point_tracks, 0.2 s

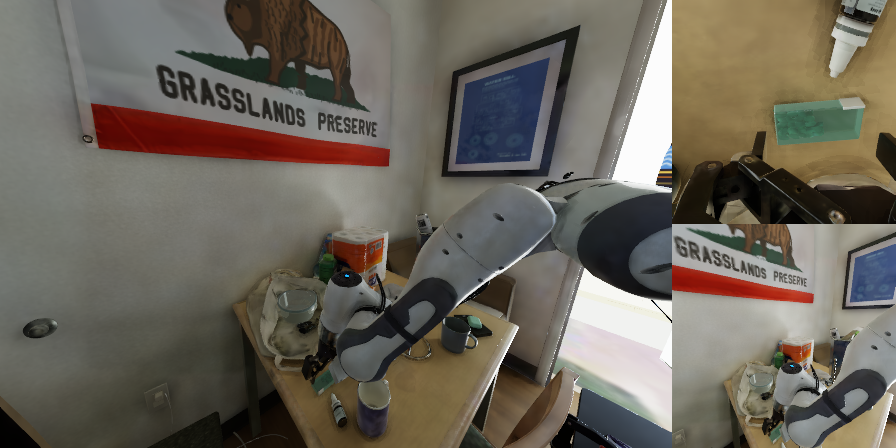R -31 435 599, -16 91 38, -82 10 -57, 88. Camera 591, 2 -98 -22
0: (331.5, 344.8, 0.554)
1: (340.2, 364.0, 0.630)
2: (309.0, 383.0, 0.569)

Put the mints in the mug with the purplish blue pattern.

0: (333.0, 337.4, 0.560)
1: (344.2, 365.8, 0.615)
2: (309.3, 375.5, 0.573)
